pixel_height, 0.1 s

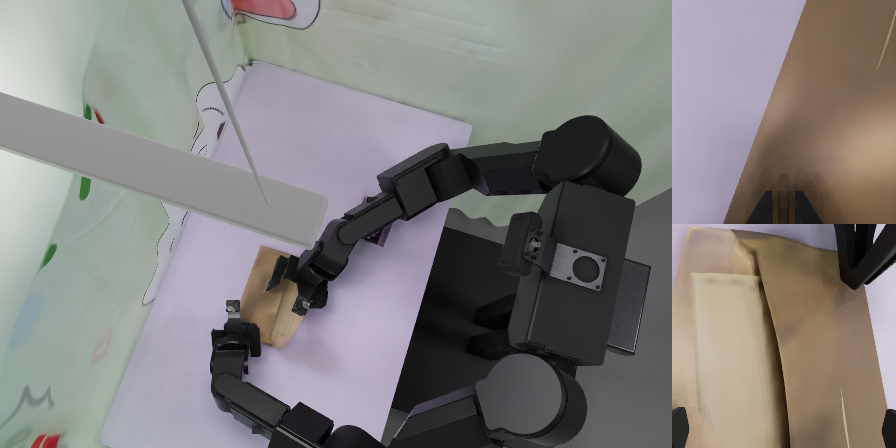R -110 1291 169, -57 72 -39, -81 -42 41, 89. L -213 1310 107, -3 84 55, 100 1 3, 10. Camera 1334, 0 97 25, 100 0 0

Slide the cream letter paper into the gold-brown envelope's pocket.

R289297032500500497501 L244322018499501498499
